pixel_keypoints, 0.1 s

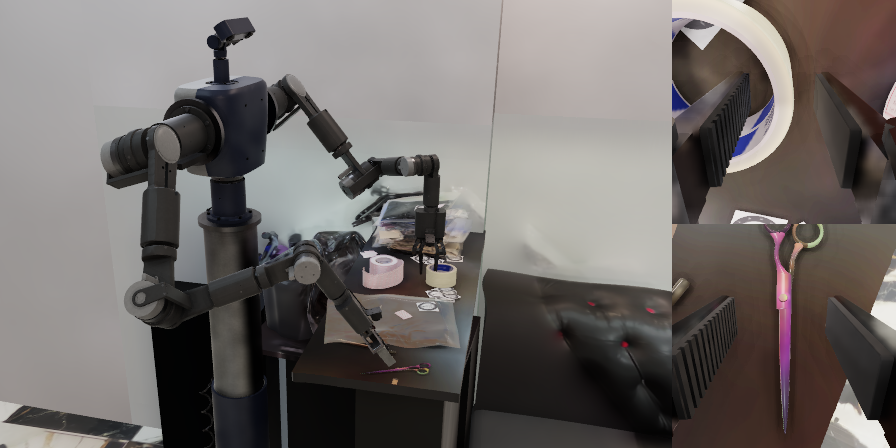R 120 310 1618, 56 74 38, 18 34 -92, 48. L 283 140 2092, 1 94 34, -100 -2 9, 36. Camera 892, 0 -94 -34

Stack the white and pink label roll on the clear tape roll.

R523643500547682502554707498 L593508499581562499602563499
